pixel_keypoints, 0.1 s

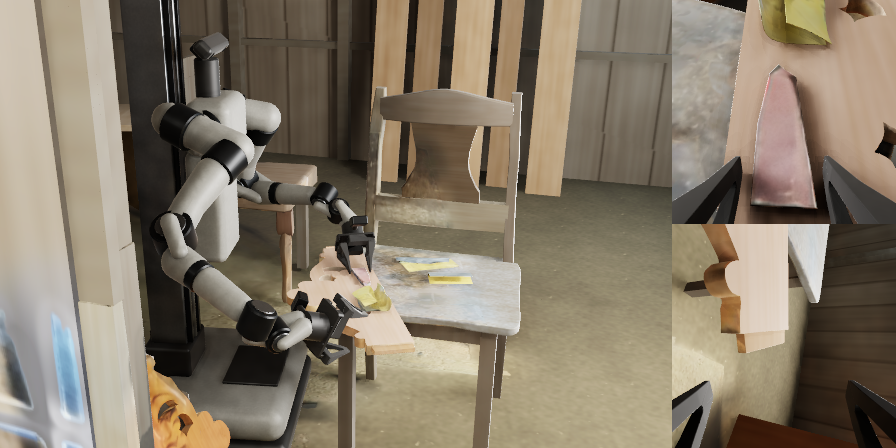R 36 222 1573, 75 19 64, 43 -87 -24, 86. L 62 115 1991, 15 82 -56, -98 6 -17, 51. Camera 827, 0 -94 -34

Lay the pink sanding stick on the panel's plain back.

R473651500505694500529626499 L516507501508564501538561502
